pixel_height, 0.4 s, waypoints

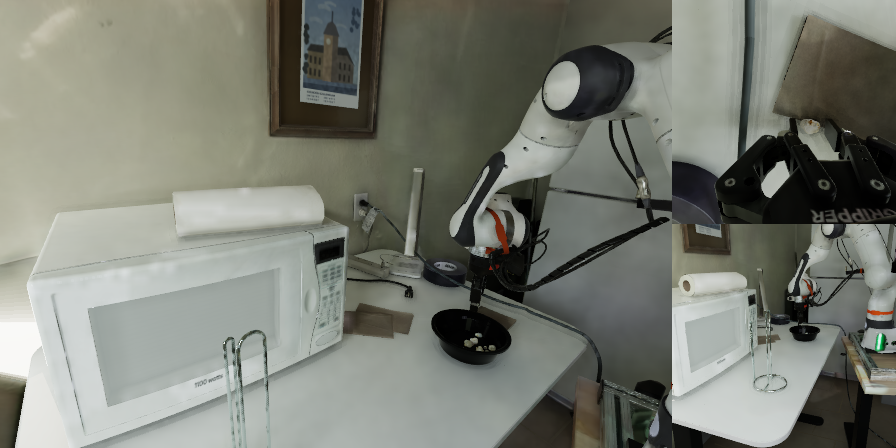R 438 501 868, 0 100 0, -51 0 -86, 39. Camera 520, 1 29 96, 100 -4 0

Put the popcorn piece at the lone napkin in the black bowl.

R475306018500500500501
